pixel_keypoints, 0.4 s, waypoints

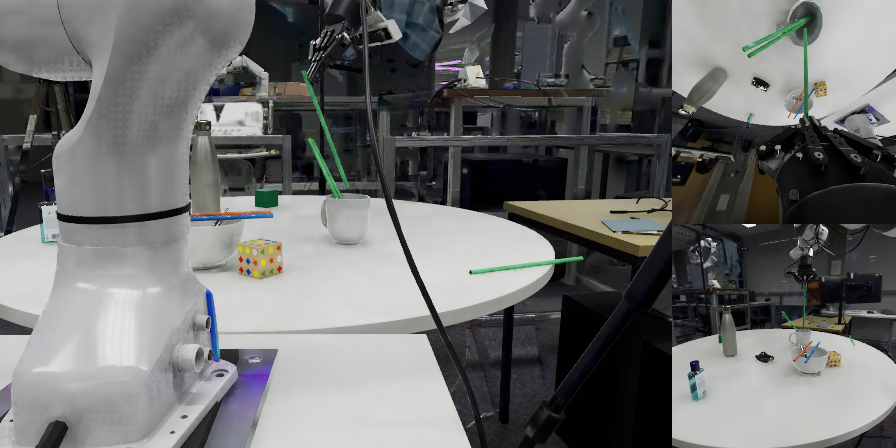R -45 -283 1068, -46 88 -9, 50 17 -85, 8. Camera 262, 0 -98 -19

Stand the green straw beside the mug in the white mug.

R511258514479336516487336512
